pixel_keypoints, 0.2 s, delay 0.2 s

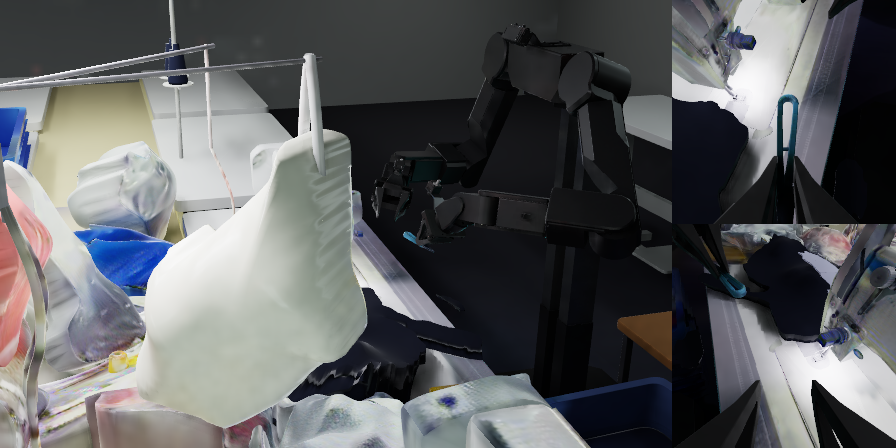R 129 -22 2130, -21 66 -72, -97 -24 6, 40. L 199 37 1955, -52 45 73, 82 2 57, 12. Camera 859, 0 -94 -34

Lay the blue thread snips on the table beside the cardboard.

R564448495563495493537486500 L629497478596533474591535476
